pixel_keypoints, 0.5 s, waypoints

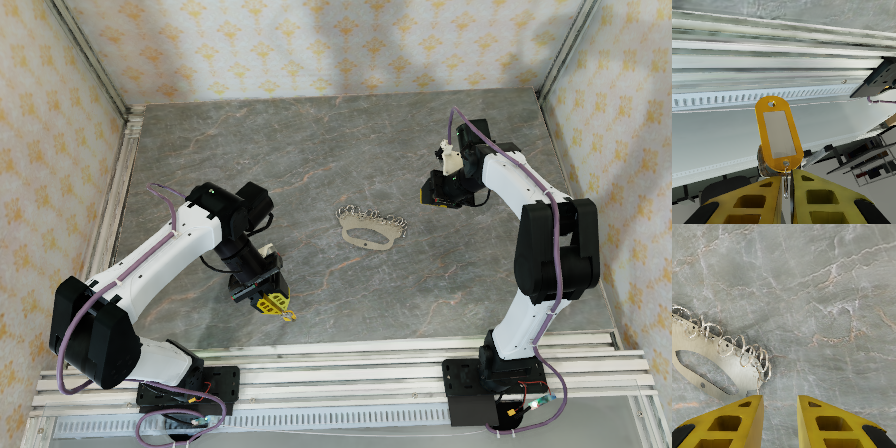R 211 -52 1036, -38 26 89, 92 13 36, 15. L -100 147 833, 49 76 42, 86 -49 -13, 3. Camera 975, -2 -48 -88

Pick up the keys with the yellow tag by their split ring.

R618441520577479504587481505 L406550493451618491443625490
